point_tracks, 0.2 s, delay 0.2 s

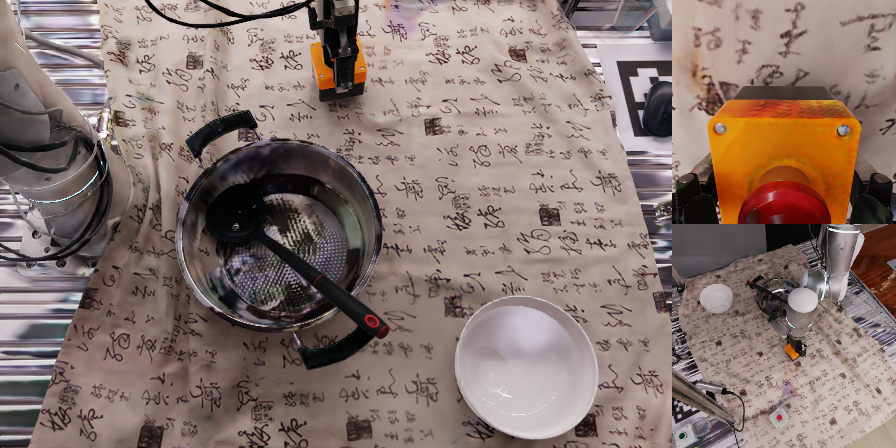R 0 -252 937, -1 37 93, 22 91 -36, 73. Camera 832, 0 -36 -93
0: (337.1, 18.1, 0.825)
1: (329.9, 47.0, 0.954)
2: (342.4, 93.3, 0.920)

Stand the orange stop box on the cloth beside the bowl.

0: (339.0, 0.7, 0.798)
1: (334.9, 42.2, 0.920)
2: (342.3, 69.0, 0.901)
